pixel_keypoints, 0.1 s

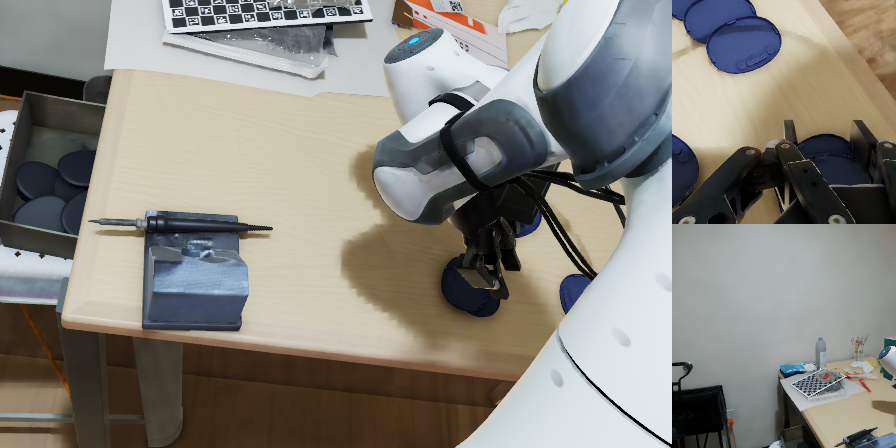R 214 68 1024, 39 73 56, -45 68 -58, 43. Camera 867, 26 -51 -82

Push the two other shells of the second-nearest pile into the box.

R655502500687583499671633502
